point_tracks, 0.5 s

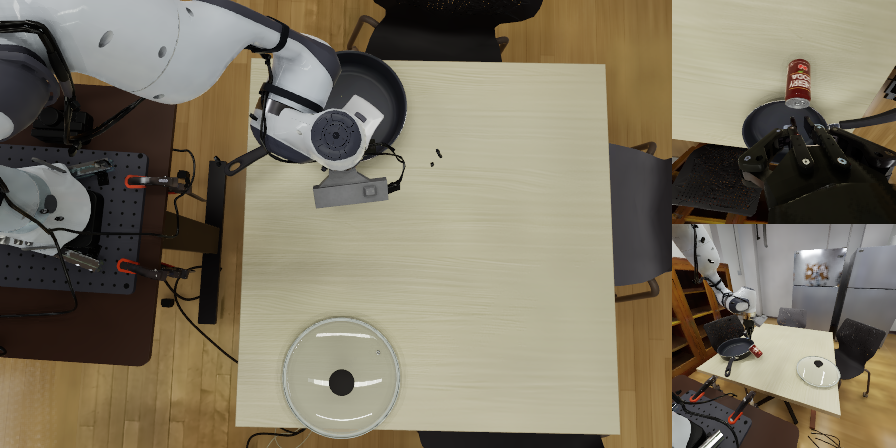R 16 -150 961, 5 -8 100, -99 13 6, 20. Camera 1103, 0 -10 -99
0: (341.7, 148.9, 0.842)
1: (353.1, 152.2, 0.960)
2: (334.4, 154.8, 0.962)

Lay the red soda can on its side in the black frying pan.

0: (345.5, 157.3, 0.859)
1: (369.1, 166.4, 0.979)
2: (319.9, 169.5, 0.979)
